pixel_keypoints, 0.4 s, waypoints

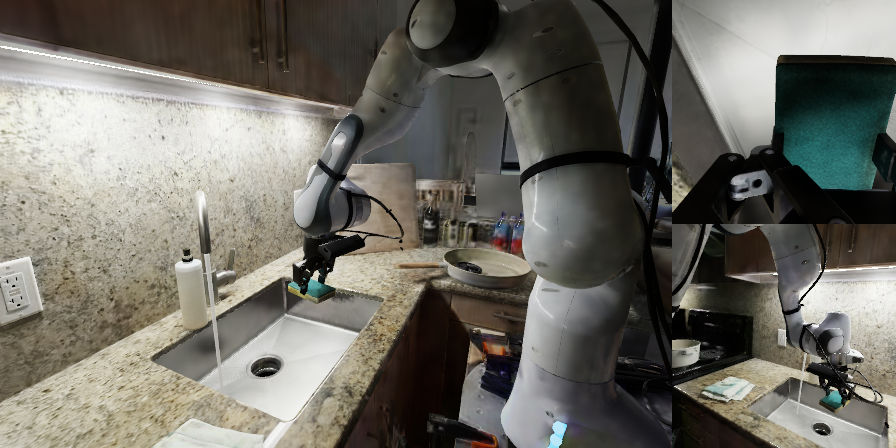R -65 179 903, -12 93 35, -67 19 -72, 62. Camera 474, -1 -97 -25

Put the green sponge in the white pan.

R527505601528556579517560625
